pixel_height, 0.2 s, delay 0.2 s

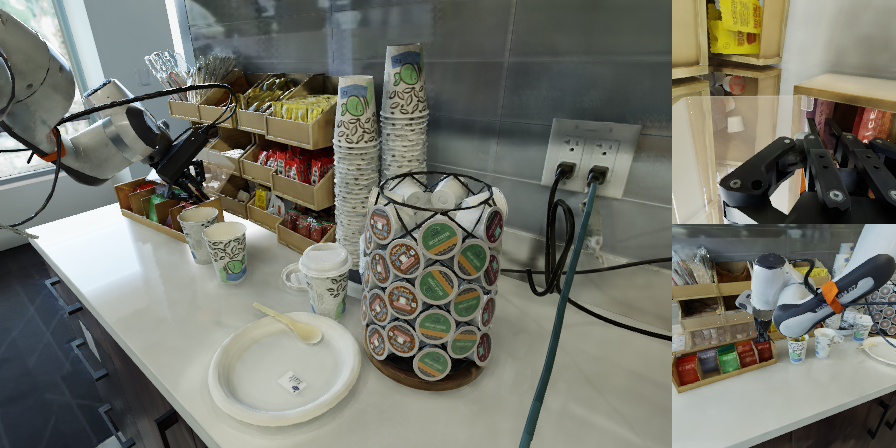R -367 356 953, 31 85 43, -50 52 -69, 15. Camera 453, -2 42 91, 100 4 0

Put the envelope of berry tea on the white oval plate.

R201201087500500500499
